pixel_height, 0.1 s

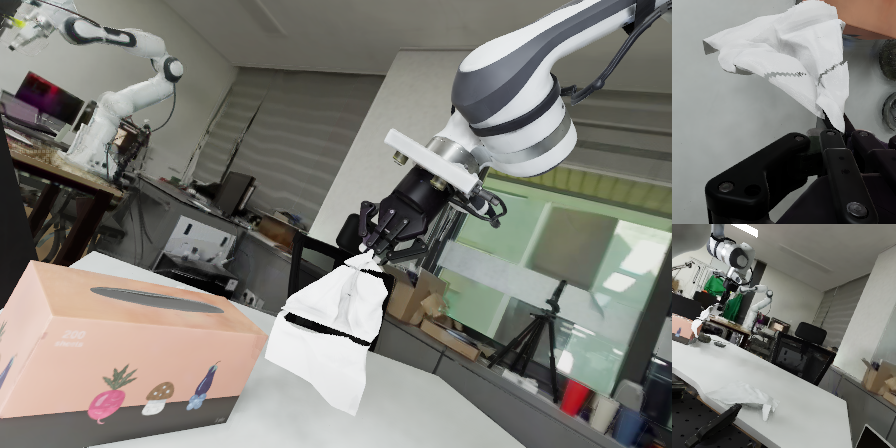R 45 4 502, -25 97 3, -88 -24 42, 7. Camera 261, -3 -7 100, 90 -44 0

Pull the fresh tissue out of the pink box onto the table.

R396312215499538493493
